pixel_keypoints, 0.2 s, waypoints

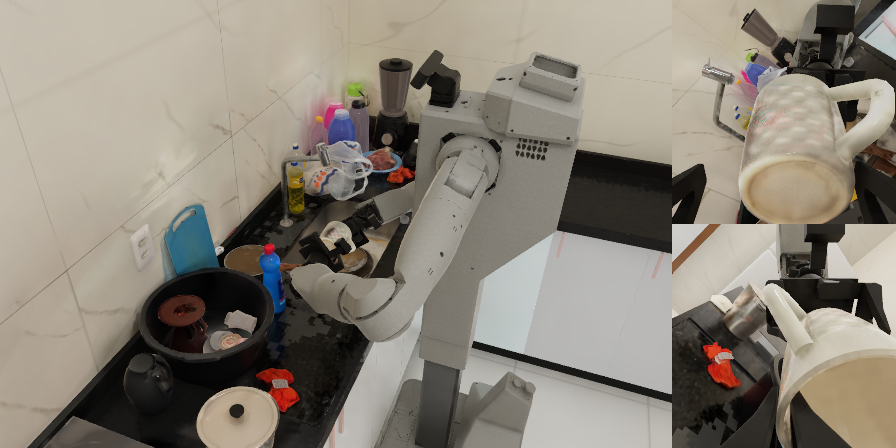R 23 66 1829, -34 44 -83, -56 -80 -19, 8. L -26 60 1743, 27 -45 85, 59 78 22, 89. Camera 1504, 0 -83 -56

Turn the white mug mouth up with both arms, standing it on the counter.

R520506500509536499506529500 L476573481493555482479528487
